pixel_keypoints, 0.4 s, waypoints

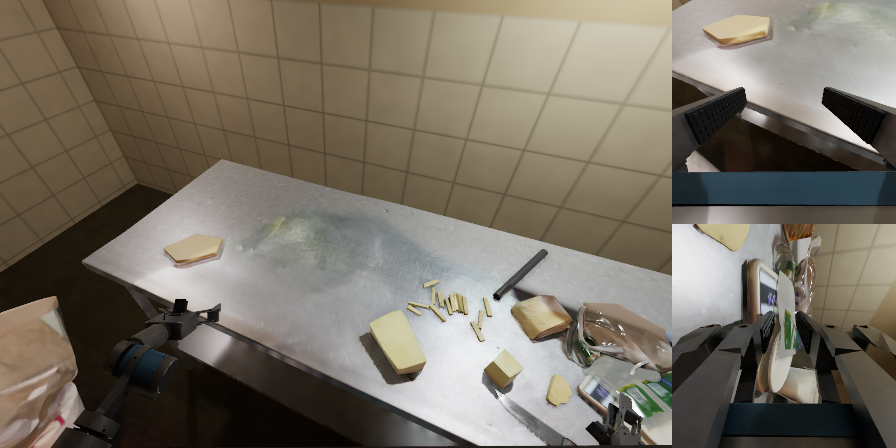R 651 416 734, 66 -20 73, 24 -86 -45, 30. L -386 239 927, 0 0 100, 100 1 0, 93. Base. Camera 863, -1 -73 -68

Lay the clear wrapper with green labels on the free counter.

R782807526775766525790745522 L348641500 B500500500
